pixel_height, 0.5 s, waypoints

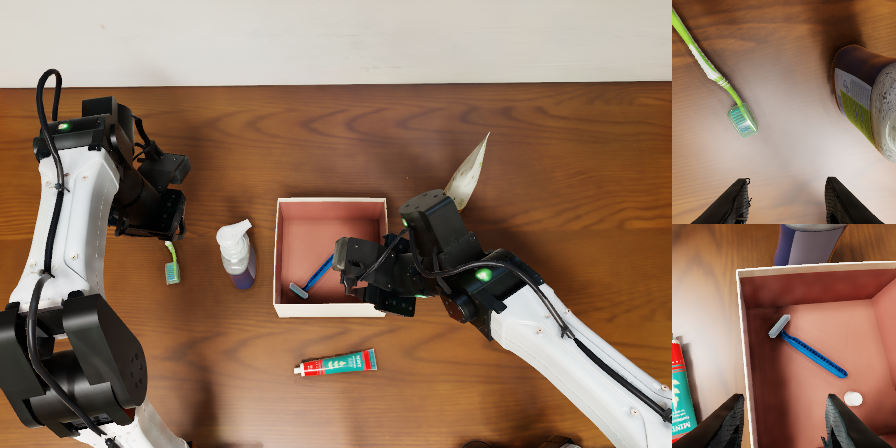R 40 688 209, -64 75 19, 14 -13 98, 40. L -249 702 288, 12 99 0, 97 -11 -20, 39. Camera 857, 1 92 40, 100 -1 0

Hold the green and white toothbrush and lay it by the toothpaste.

R356337177491506538501 L149199103495451513501
